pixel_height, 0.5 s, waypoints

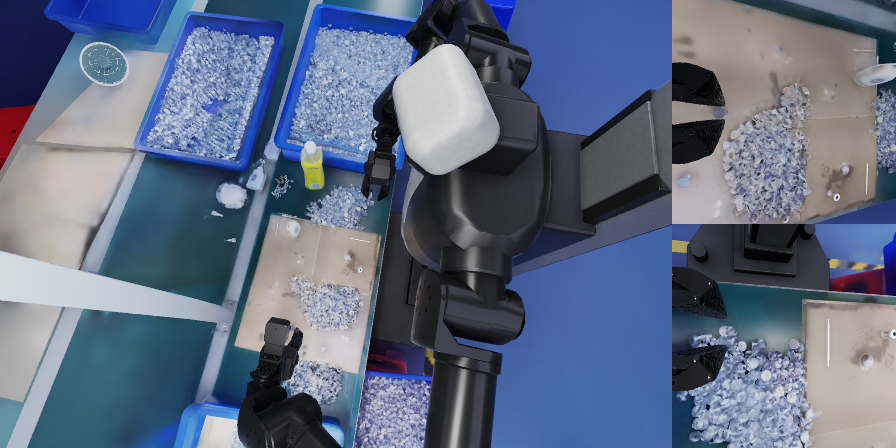R 117 1014 415, -7 94 -34, -98 0 19, 28. L -119 972 9, 12 86 49, 98 -3 -20, 13. Camera 1047, 0 95 30, 100 0 0

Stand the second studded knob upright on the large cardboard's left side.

R373197033500500500499 L291340062477496506487
